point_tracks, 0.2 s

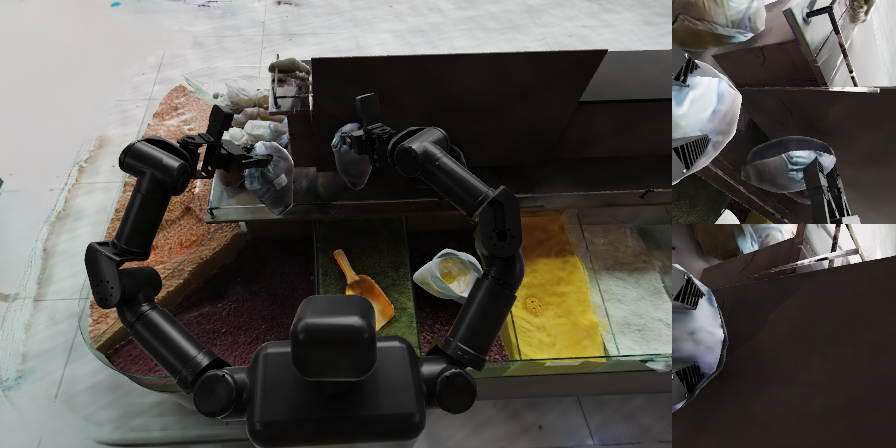R 41 -262 1187, -36 -35 87, 91 -35 23, 33. L -192 -186 1116, 64 -14 76, 68 57 -47, 31. Camera 1363, 0 -56 -83
0: (368.0, 140.5, 1.083)
1: (342.0, 136.0, 1.181)
2: (358.6, 130.6, 1.194)
10: (228.3, 156.0, 1.025)
11: (271.0, 160.1, 1.104)
12: (259.8, 150.8, 1.128)

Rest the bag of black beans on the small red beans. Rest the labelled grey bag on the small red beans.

0: (368.1, 140.6, 1.084)
1: (347.3, 134.3, 1.185)
2: (353.5, 132.3, 1.190)
10: (211.6, 176.8, 0.993)
11: (254.0, 176.4, 1.077)
12: (249.8, 172.3, 1.086)
